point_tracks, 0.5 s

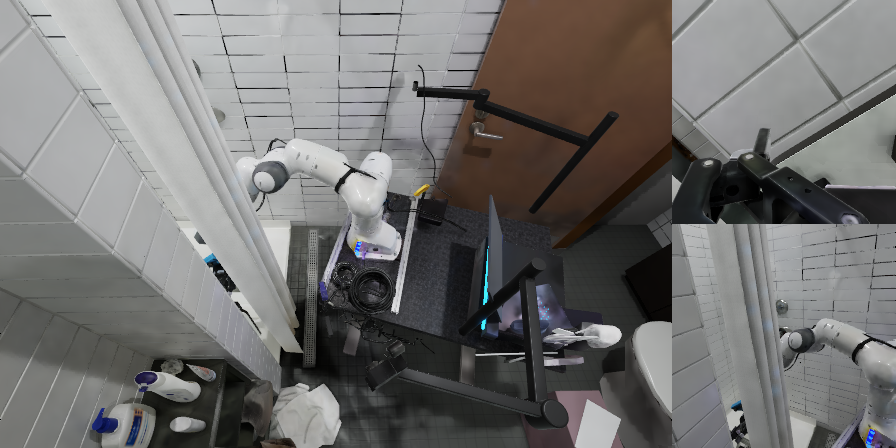R -441 315 1210, 13 83 -54, -77 43 47, 85. Camera 1120, 0 -57 -82
0: (222.1, 277.6, 1.275)
1: (228.6, 302.4, 1.185)
2: (212.2, 310.7, 1.235)

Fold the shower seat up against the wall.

0: (221.6, 271.3, 1.285)
1: (227.3, 295.5, 1.194)
2: (211.1, 303.8, 1.244)
